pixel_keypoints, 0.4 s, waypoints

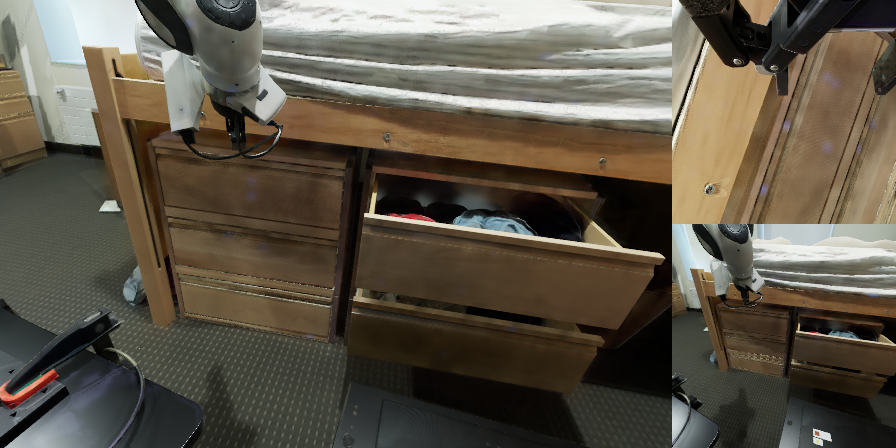R -216 -202 703, -27 17 95, 18 98 -12, 65. Camera -126, 7 -87 -48

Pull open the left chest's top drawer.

R416402748423381704424432731
